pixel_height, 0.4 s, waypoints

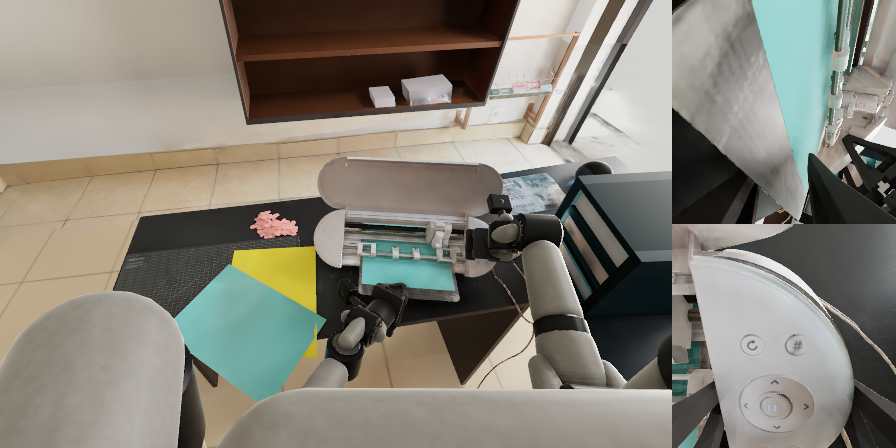R 343 612 495, 5 84 55, 99 1 -10, 69. L 140 651 403, 54 38 75, 18 -92 34, 29. Base. Camera 687, 0 73 69, 100 1 0

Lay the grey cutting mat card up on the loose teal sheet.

R483249075500500500485 L401291034490497486491 B500500500
